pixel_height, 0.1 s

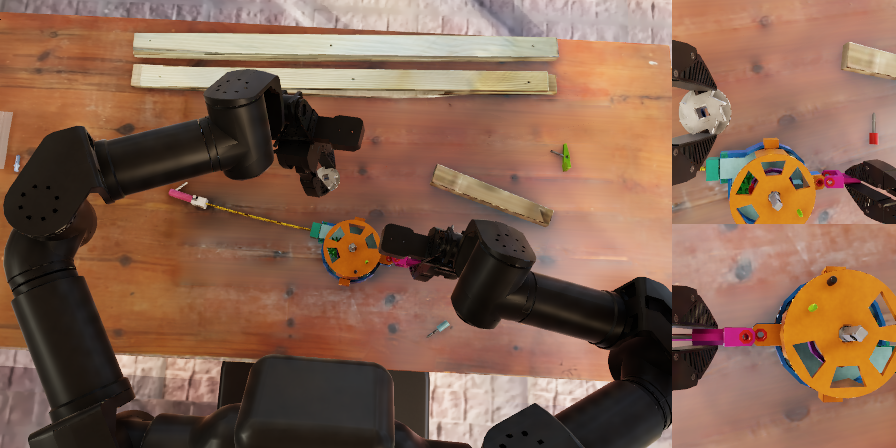R 163 1076 169, -16 99 4, 21 0 98, 16. L -22 997 322, 24 97 -6, -24 0 -97, 42. Camera 1122, 0 97 23, 100 0 0

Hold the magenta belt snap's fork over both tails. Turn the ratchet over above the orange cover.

R418264040502500508484 L325177125500500500458
